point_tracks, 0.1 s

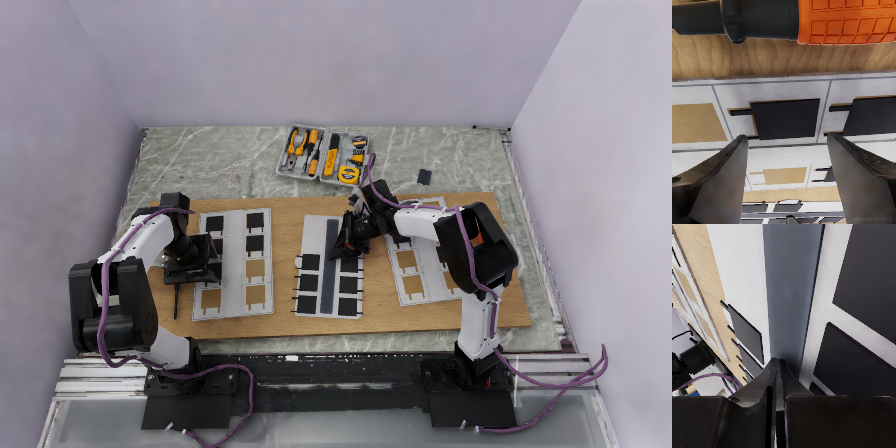R -8 76 1035, -76 31 57, 65 39 65, 0. L -306 108 997, -1 48 88, -14 -87 48, 60. Camera 964, 2 -50 -86
0: (370.7, 240.2, 0.966)
1: (330.1, 252.5, 1.028)
2: (335.3, 255.2, 1.041)
10: (197.1, 246.8, 0.892)
11: (211.2, 253.2, 1.016)
12: (211.0, 283.4, 0.978)

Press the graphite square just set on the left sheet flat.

0: (371.3, 241.0, 0.970)
1: (331.8, 253.5, 1.036)
2: (337.1, 256.1, 1.048)
10: (196.3, 245.2, 0.883)
11: (210.4, 249.4, 1.008)
12: (210.5, 280.4, 0.973)
